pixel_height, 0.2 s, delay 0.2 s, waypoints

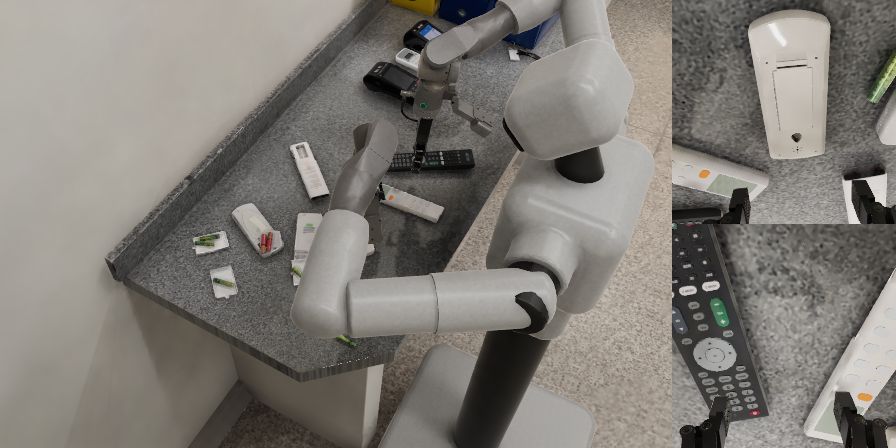R 182 1094 1089, -8 100 1, -14 -1 -99, 67. L 49 1084 950, -5 94 34, -99 -1 -14, 66. Camera 1169, 0 77 63, 100 0 0

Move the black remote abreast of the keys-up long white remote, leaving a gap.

R420148082501489507501 L358201086500500500501
